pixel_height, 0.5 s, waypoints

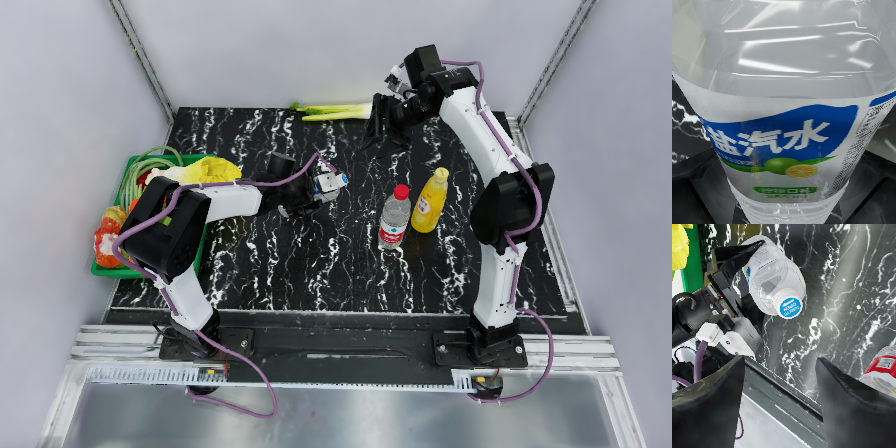R 80 641 593, -62 75 24, 78 61 13, 49. L -86 821 580, 51 69 51, 30 41 -86, 56. Camera 884, 0 85 52, 100 0 0

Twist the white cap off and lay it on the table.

R360155233485486504501 L314185100519492479459
